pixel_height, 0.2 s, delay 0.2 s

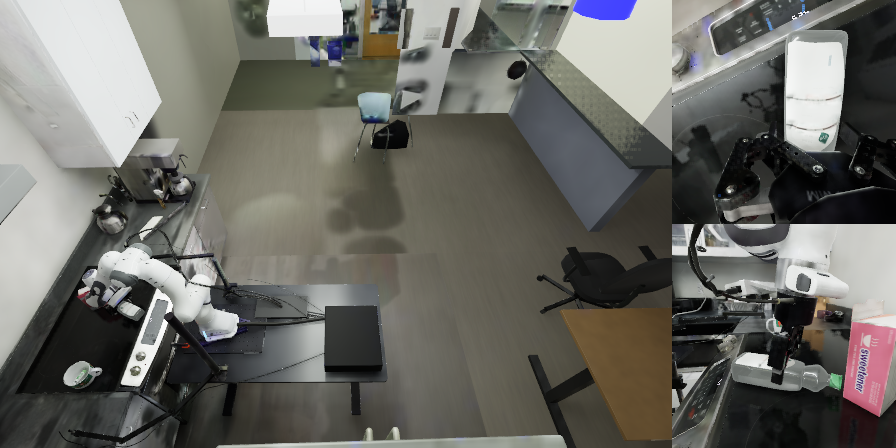R -1270 1847 955, 15 99 -7, -41 0 -91, 89. Camera 1877, 0 75 66, 100 0 0

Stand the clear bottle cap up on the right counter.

R126308029500500499496
